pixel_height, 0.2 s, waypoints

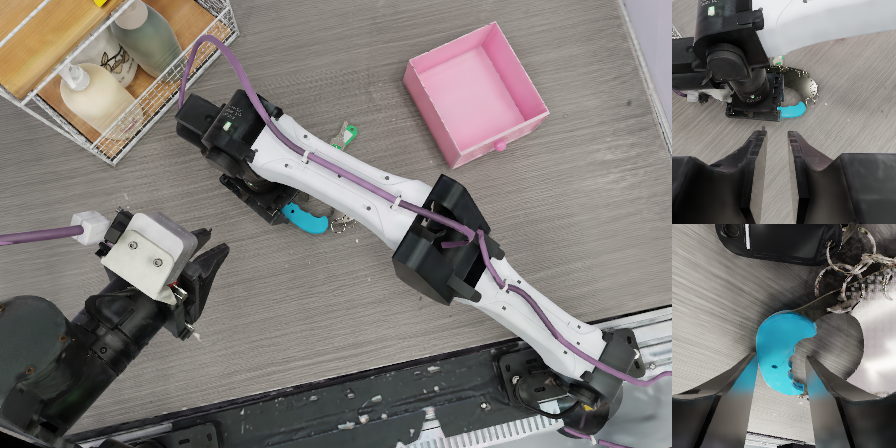R -73 752 169, 1 100 -2, 63 1 77, 42. L -129 493 70, 52 40 76, 83 0 -56, 16. Camera 764, 0 98 18, 100 0 0

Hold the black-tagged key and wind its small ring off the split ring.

R292206012499500500458 L209245271500500500501
